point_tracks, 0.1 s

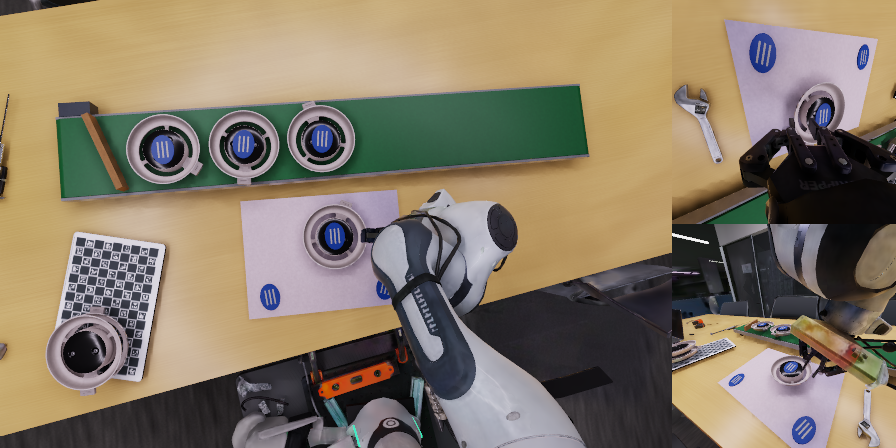R 78 30 836, -46 8 88, -89 -3 -46, 32. Camera 893, 9 -6 -99
0: (405.1, 234.6, 0.730)
1: (381.0, 237.7, 0.848)
2: (361.3, 237.5, 0.824)

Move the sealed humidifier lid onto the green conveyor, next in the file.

0: (406.9, 235.0, 0.755)
1: (378.9, 236.9, 0.870)
2: (360.7, 236.6, 0.842)
